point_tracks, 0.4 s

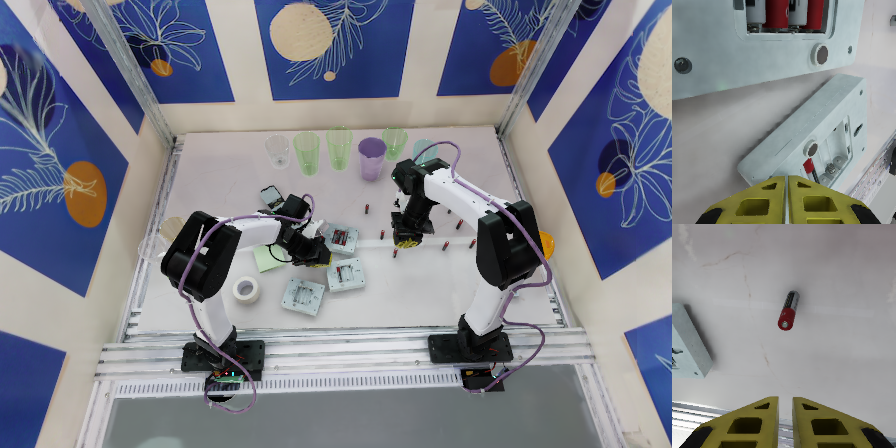R 177 56 982, -15 68 72, 99 6 15, 6. L -23 109 1024, 67 48 57, 72 -22 -66, 0. Camera 971, -1 -52 -86
0: (416.5, 213.3, 0.895)
1: (398.2, 244.8, 0.980)
2: (407.5, 245.2, 0.984)
10: (296.1, 243.7, 0.956)
11: (330.3, 262.8, 1.017)
12: (325.2, 263.9, 1.030)

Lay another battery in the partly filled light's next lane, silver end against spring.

0: (436.2, 203.9, 0.897)
1: (419.2, 238.3, 0.978)
2: (428.2, 238.5, 0.981)
10: (294.8, 246.2, 0.958)
11: (328.0, 266.0, 1.021)
12: (322.7, 267.0, 1.034)
